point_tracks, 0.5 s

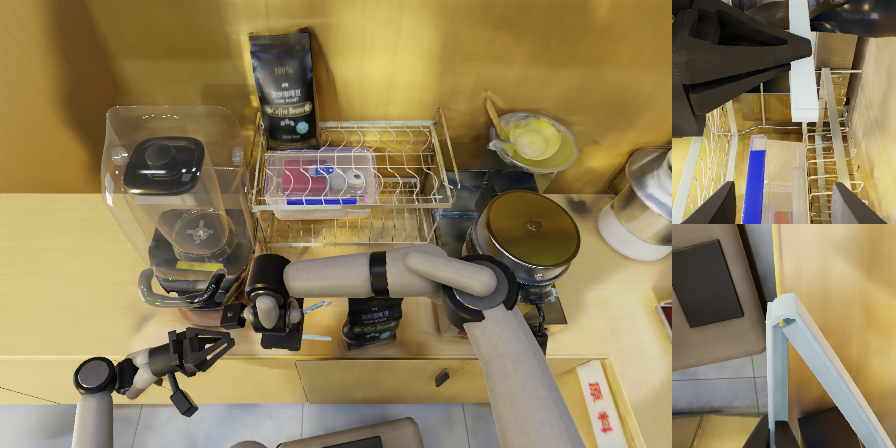R -93 218 770, 1 56 83, 6 -83 56, 1. L -211 225 758, 95 -26 17, 0 54 84, 36. Base. Camera 916, 1 -54 -84
0: (280.7, 312.4, 0.670)
1: (287.7, 340.8, 0.764)
2: (289.1, 330.1, 0.776)
10: (162.6, 360.7, 0.738)
11: (229.7, 344.7, 0.782)
12: (223.0, 336.4, 0.735)
base: (0.000, 0.000, 0.000)

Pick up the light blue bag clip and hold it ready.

0: (282.3, 309.6, 0.669)
1: (289.0, 336.9, 0.764)
2: (290.6, 326.8, 0.775)
10: (172.1, 358.3, 0.744)
11: (238.2, 342.8, 0.788)
12: (232.0, 334.1, 0.741)
